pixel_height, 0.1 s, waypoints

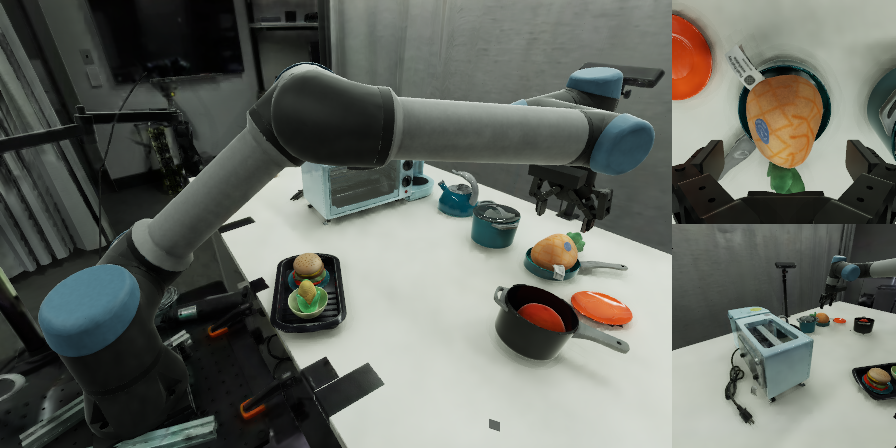R 474 373 627, 15 98 9, -53 0 85, 85. Camera 512, -2 50 87, 100 5 0

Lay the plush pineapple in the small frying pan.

done
